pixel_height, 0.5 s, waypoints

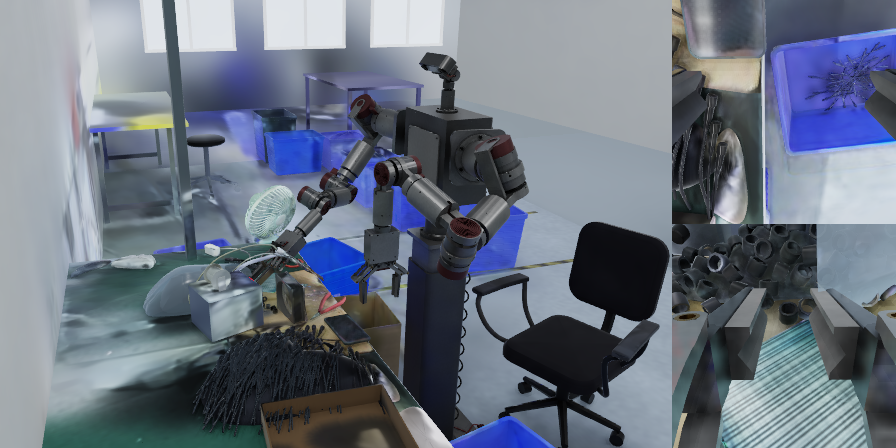R -254 814 1718, -61 49 -62, -71 0 71, 25. L 115 729 1406, -1 100 2, 93 0 38, 82. Camera 853, 0 34 94, 100 0 0

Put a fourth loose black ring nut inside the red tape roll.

R250286021499500500501 L379300124500500500501
